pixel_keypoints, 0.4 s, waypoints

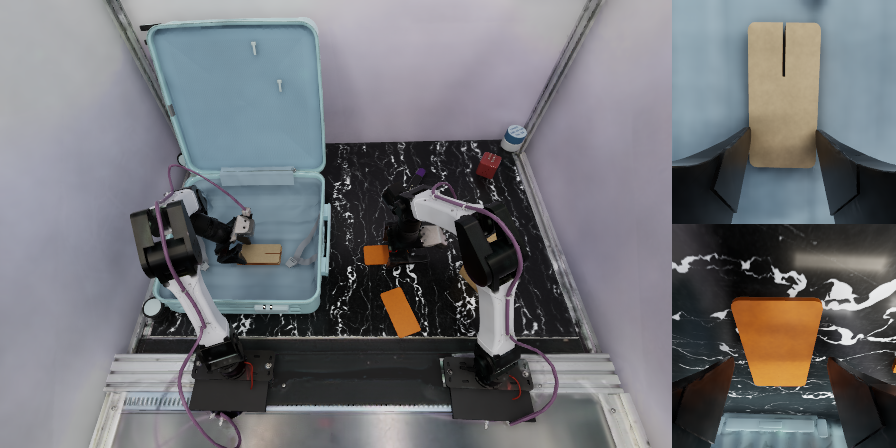R 157 80 1062, 4 54 84, 4 84 -54, 87. L -260 78 1062, 72 40 57, -2 83 -55, 62. Camera 958, -4 -55 -83

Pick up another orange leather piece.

R558507497551513500555566496 L373516499410549510412530488
